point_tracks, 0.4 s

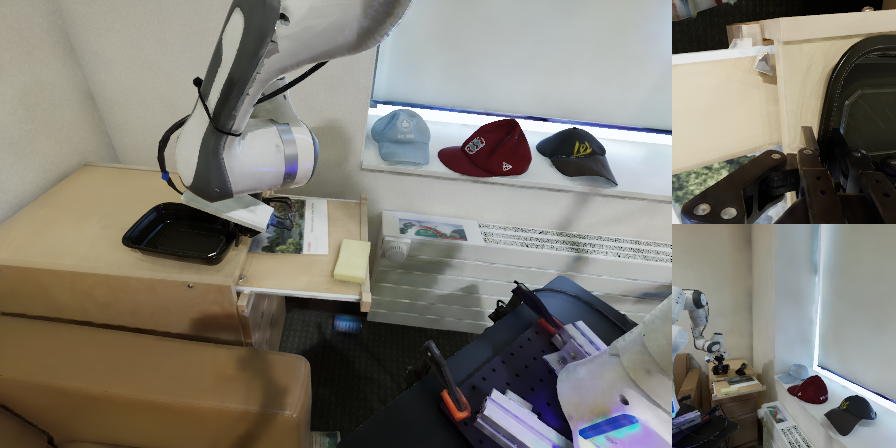R -210 29 668, -31 70 65, -93 -36 -6, 12. Camera 506, 7 -77 -64
0: (241.4, 194.4, 0.591)
1: (241.7, 240.9, 0.669)
2: (227.2, 235.5, 0.668)

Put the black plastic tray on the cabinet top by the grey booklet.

0: (235.8, 199.2, 0.602)
1: (232.8, 243.3, 0.680)
2: (223.8, 239.8, 0.678)
